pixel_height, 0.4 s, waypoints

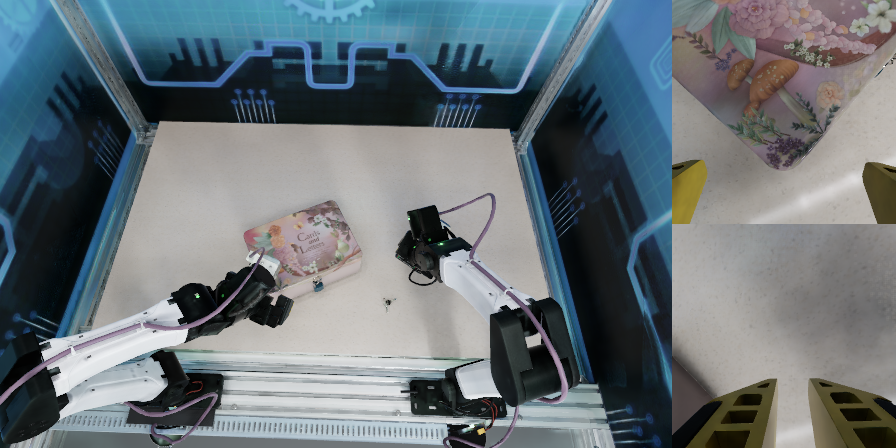R 179 898 431, -9 89 45, 83 32 -46, 17. L -156 870 319, 23 84 49, 91 -1 -42, 93. Camera 965, 0 87 50, 100 0 0

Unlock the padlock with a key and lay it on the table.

R406267076479522509499 L263294096502496500500
